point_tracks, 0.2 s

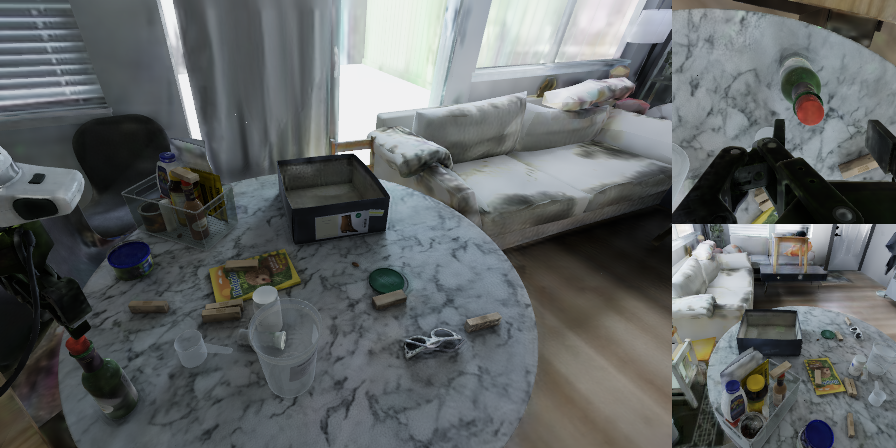R -357 128 430, -2 81 59, -91 -26 32, 62. Camera 567, 2 -81 -58
0: (12.3, 252.2, 0.359)
1: (85.0, 332.7, 0.417)
2: (44.3, 310.7, 0.443)

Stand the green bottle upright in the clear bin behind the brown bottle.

0: (10.7, 254.6, 0.354)
1: (83.4, 337.1, 0.409)
2: (43.5, 313.9, 0.437)
